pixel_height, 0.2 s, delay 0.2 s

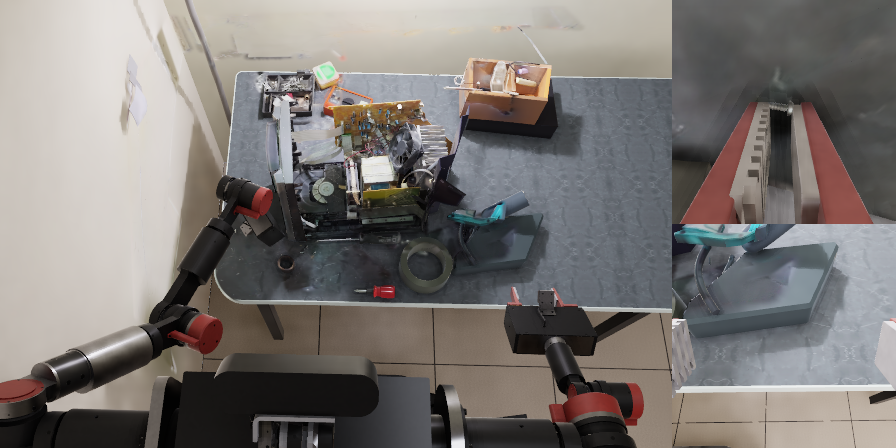R 376 1182 339, 4 65 76, 100 -2 -4, 70. L -170 1370 567, 19 97 13, -54 -1 84, 8. Camera 1383, -1 92 38, 100 1 0

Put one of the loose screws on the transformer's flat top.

R534295201500500500500 L267224023502499501492
